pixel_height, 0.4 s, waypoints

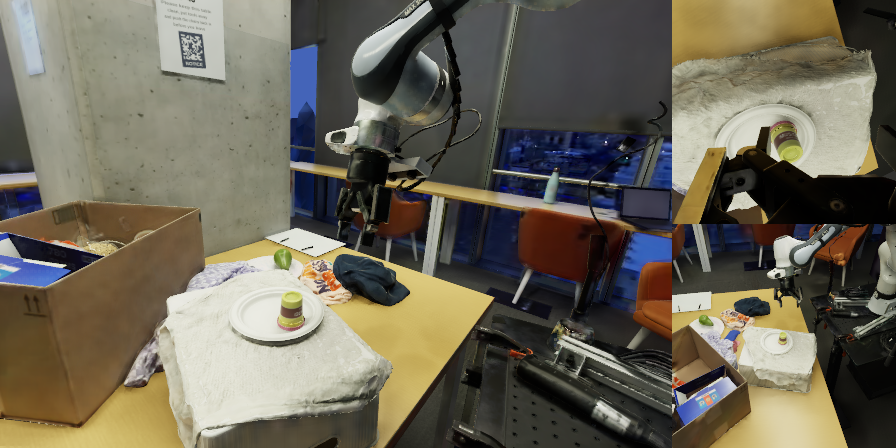R 41 216 572, -16 93 -32, 42 -23 -88, 88. Camera 516, 1 30 95, 100 -4 0

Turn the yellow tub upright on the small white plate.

R311259257482452535500
